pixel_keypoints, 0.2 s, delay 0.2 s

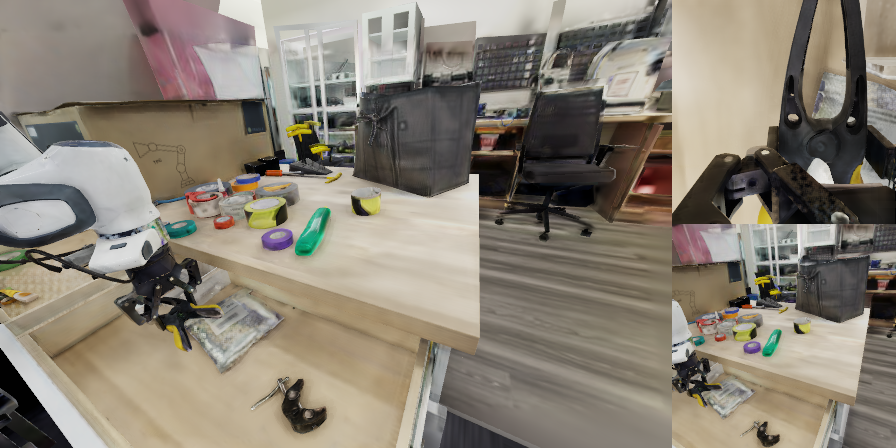R -330 188 502, 7 89 46, 46 -44 78, 64. Camera 281, -7 -89 -44

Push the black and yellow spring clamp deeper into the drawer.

R312563483325648512347624453
